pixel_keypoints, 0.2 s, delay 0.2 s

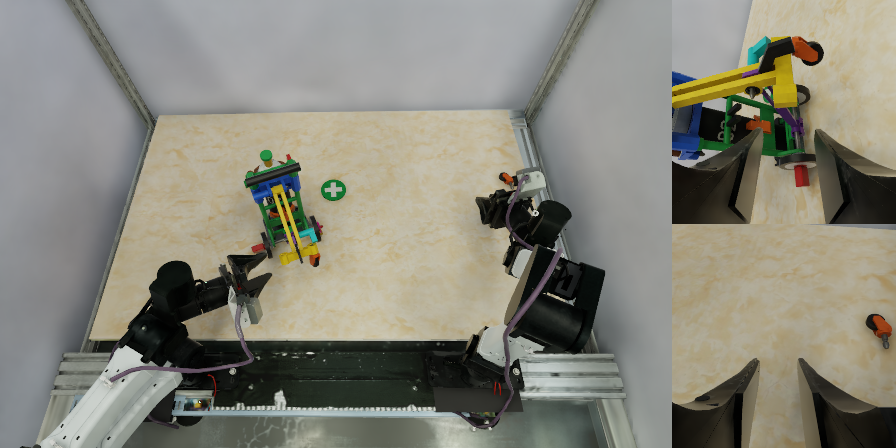R 360 -63 975, -27 -72 64, 96 -19 19, 31. L -148 90 856, 87 -31 38, 17 92 35, 44. Camera 946, -4 -49 -87

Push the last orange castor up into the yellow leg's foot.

R691505518655455521672451518 L373595500433586501426542499
